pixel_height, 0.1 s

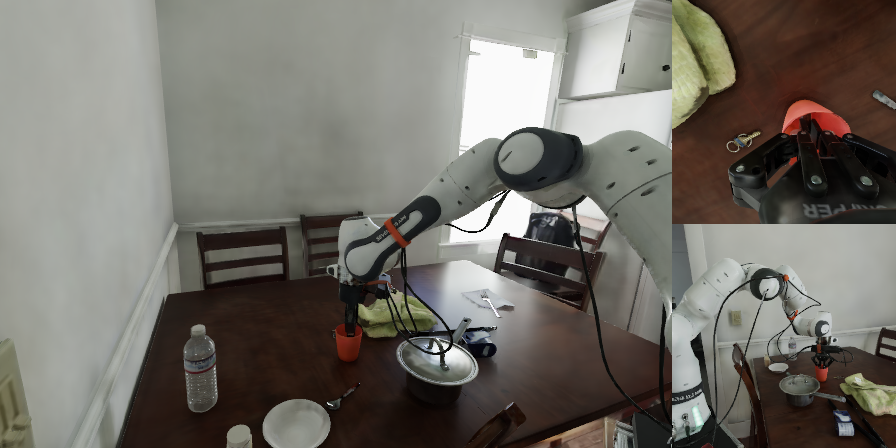R 57 518 854, 1 100 -2, -13 -2 -99, 10. Camera 581, 1 22 98, 100 -3 0

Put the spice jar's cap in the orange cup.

R350337061502502501492
